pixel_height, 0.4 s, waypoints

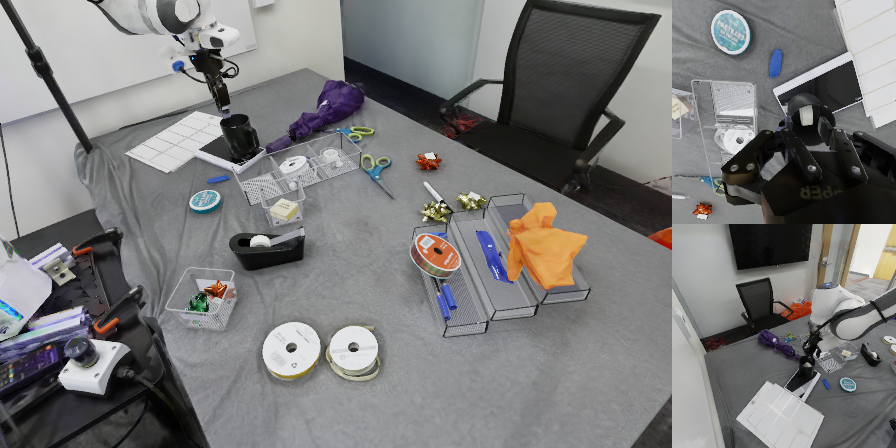R -334 466 980, 2 100 0, -47 1 88, 41. Camera 633, -5 67 74, 100 7 0

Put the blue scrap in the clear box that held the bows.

R207133142500517502500
